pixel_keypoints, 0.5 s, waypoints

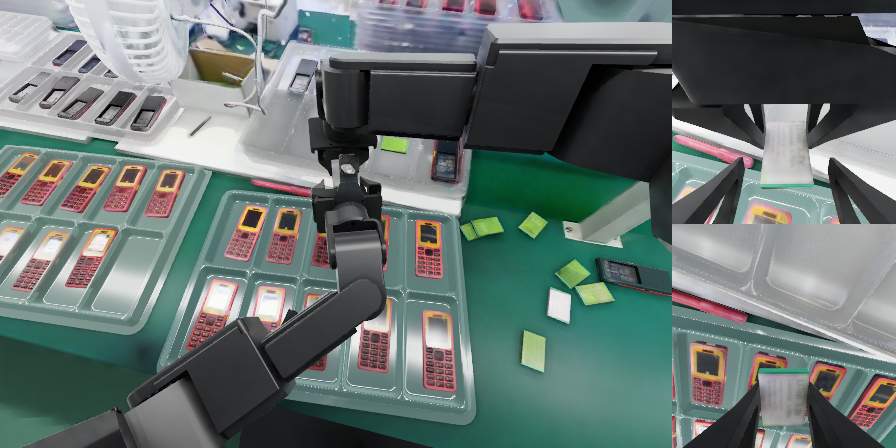R 9 -100 538, 0 50 87, 99 -9 6, 34. L 12 -71 532, -9 -64 76, 100 -8 5, 64. Base. Camera 529, 0 -50 -86

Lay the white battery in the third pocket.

R507336500499418502511417498 L515507500519439498495442502 B500500500
